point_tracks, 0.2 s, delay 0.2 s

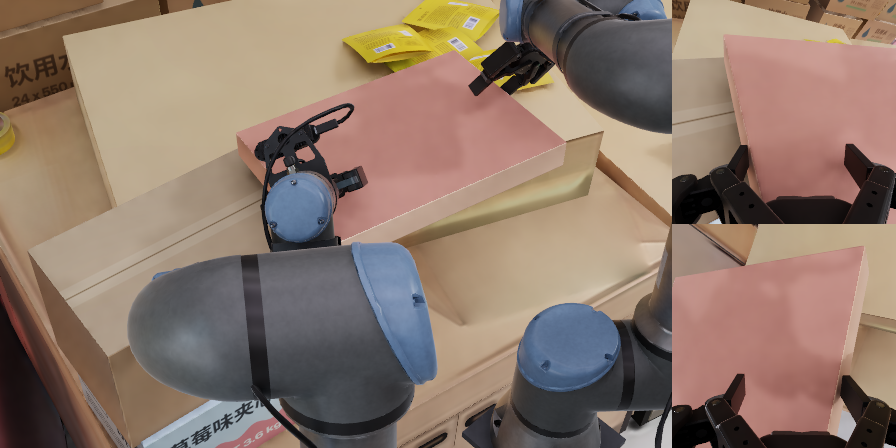R 239 -207 1589, -64 57 52, 61 -4 79, 88. L -28 -47 1449, 5 -10 99, 93 -36 -8, 88. Camera 1311, 0 -70 -71
0: (542.5, 43.5, 1.527)
1: (469.3, 91.6, 1.547)
2: (502.5, 96.0, 1.632)
10: (310.4, 197.6, 1.330)
11: (351.4, 178.1, 1.445)
12: (282.4, 204.8, 1.454)

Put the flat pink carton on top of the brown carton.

0: (524.8, 47.1, 1.520)
1: (451.6, 95.4, 1.538)
2: (484.7, 99.7, 1.624)
10: (294.4, 203.3, 1.319)
11: (336.9, 182.3, 1.433)
12: (267.5, 209.2, 1.443)
